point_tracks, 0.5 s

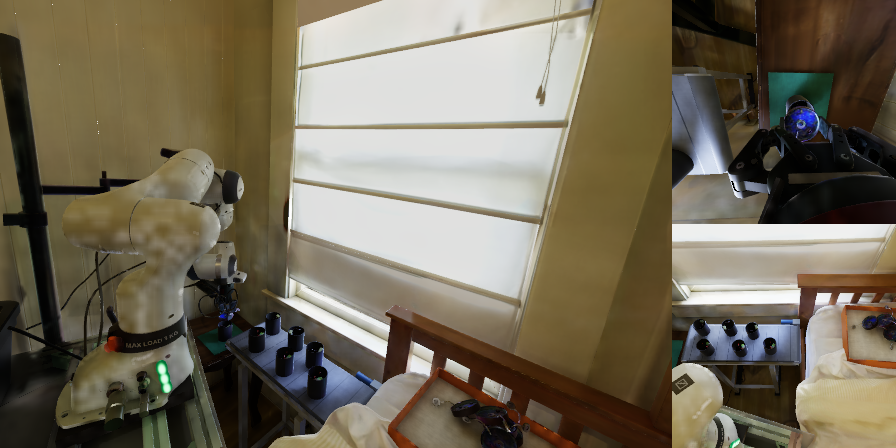R -496 409 1224, -7 97 22, -77 -19 60, 60. Camera 556, 7 -97 -22
0: (225.0, 290.6, 1.197)
1: (230.3, 318.8, 1.200)
2: (220.8, 311.7, 1.248)

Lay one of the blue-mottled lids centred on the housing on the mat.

0: (224.0, 296.2, 1.211)
1: (226.8, 322.3, 1.224)
2: (222.3, 318.7, 1.249)
